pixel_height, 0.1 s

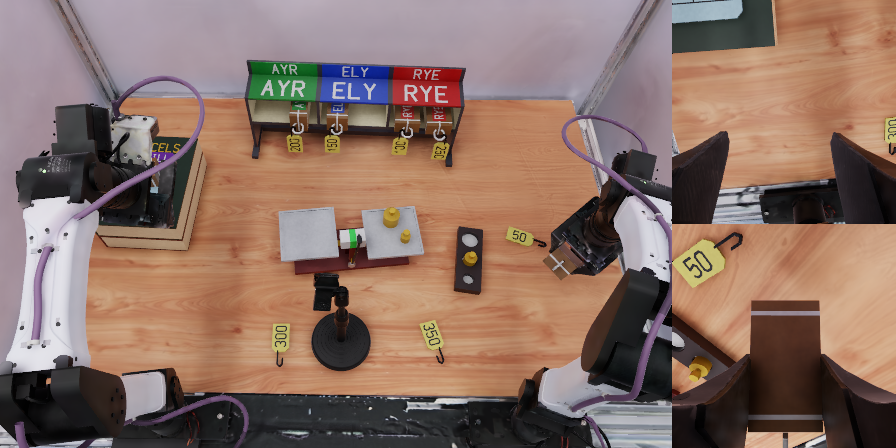R 418 856 431, 11 97 23, 61 12 -78, 46. L -305 718 437, 6 86 51, 99 1 -13, 74. Camera 965, 0 86 50, 100 0 0

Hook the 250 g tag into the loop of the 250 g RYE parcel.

R553270107473511533487 L146214247500500500499
